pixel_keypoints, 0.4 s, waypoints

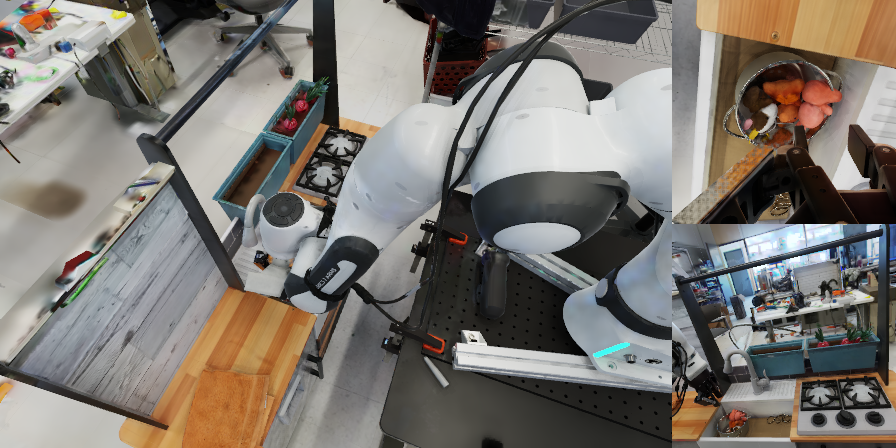R -127 123 935, -12 43 89, -98 -19 -4, 37. Camera 1021, 0 -56 -83

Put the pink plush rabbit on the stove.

R459531559465562551448551555
